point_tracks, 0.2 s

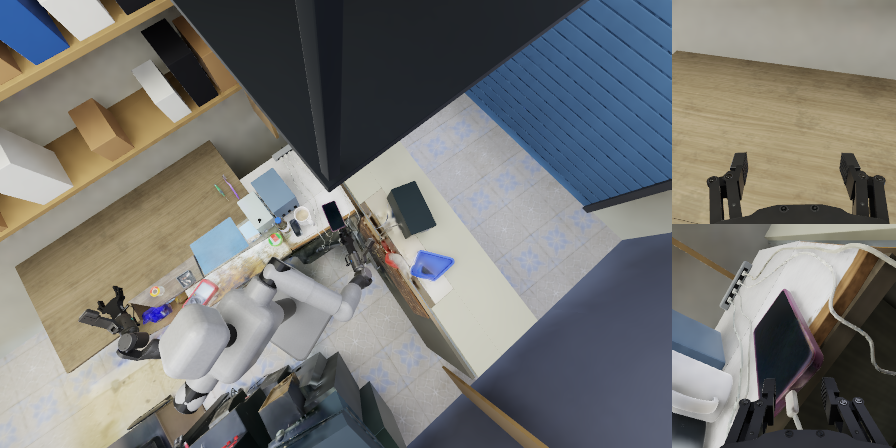R 40 40 1374, -36 -85 39, 61 10 78, 36. L -954 299 1064, -73 -56 39, 65 -75 15, 72. Camera 1353, -1 -23 -97
0: (351.9, 251.1, 1.328)
1: (340.3, 231.0, 1.352)
2: (346.4, 231.7, 1.396)
10: (119.6, 315.4, 1.017)
11: (116.7, 286.7, 1.071)
12: (99.5, 304.2, 1.057)

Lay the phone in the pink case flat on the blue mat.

0: (353.1, 251.0, 1.333)
1: (342.6, 230.0, 1.349)
2: (346.2, 232.0, 1.402)
